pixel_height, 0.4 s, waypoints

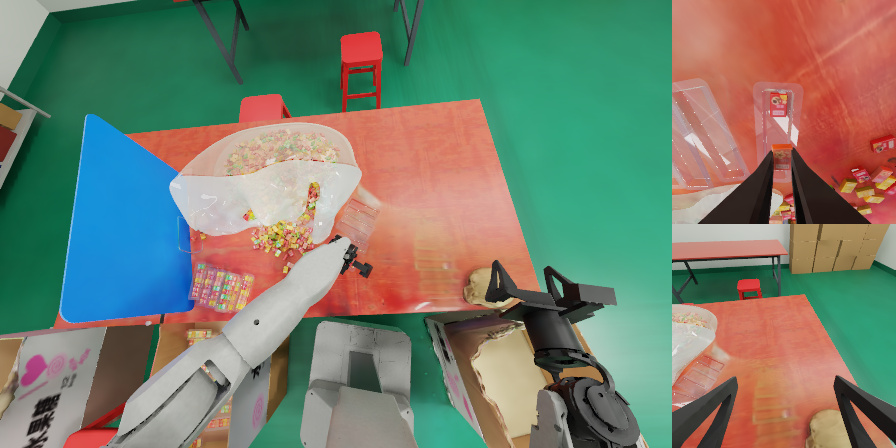R 326 454 42, 13 40 91, 99 0 -14, 89. L -40 790 115, -4 100 3, -51 0 -86, 15. Base. Head 15 60. Camera 840, -8 95 30, 100 8 0

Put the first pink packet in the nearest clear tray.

R523270386 L344259041500498500497 B500501500
